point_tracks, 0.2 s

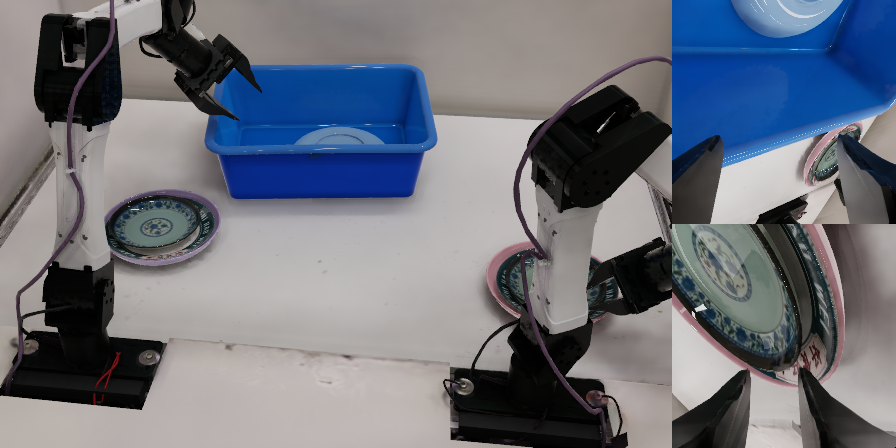R 374 102 1234, -30 30 91, 35 92 -18, 24. L -159 -210 1451, 55 39 74, 67 -73 -12, 61. Camera 891, 0 -80 -60
0: (649.9, 274.7, 1.126)
1: (590.8, 280.7, 1.238)
2: (603.3, 309.2, 1.230)
10: (194.1, 62.0, 1.362)
11: (257.7, 81.5, 1.446)
12: (226.2, 117.3, 1.456)

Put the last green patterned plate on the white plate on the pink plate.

0: (654.1, 253.3, 1.109)
1: (592.6, 259.9, 1.224)
2: (613.0, 301.5, 1.209)
10: (194.0, 61.9, 1.362)
11: (257.6, 81.4, 1.446)
12: (226.2, 117.1, 1.455)
